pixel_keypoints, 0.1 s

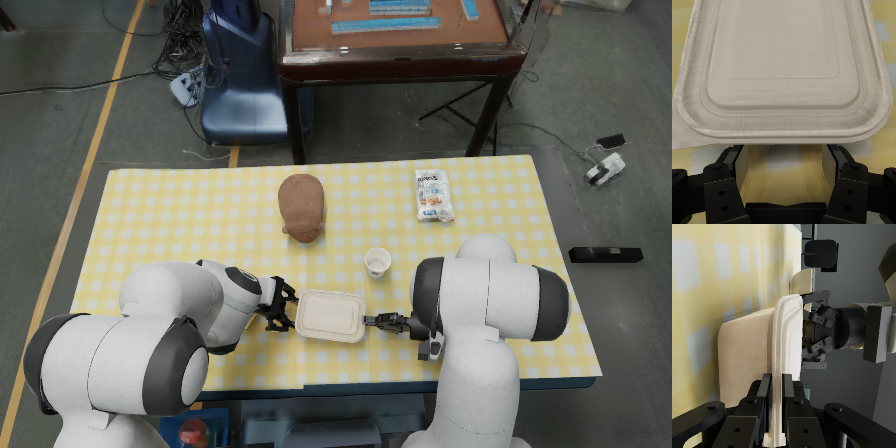R 89 257 1091, -98 -5 21, -16 -47 -87, 7. L -108 248 1135, 64 42 64, -13 88 -45, 51. Camera 1147, -1 -45 -89

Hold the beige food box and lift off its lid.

R579651499534646496533643502 L433615501464653500468616501
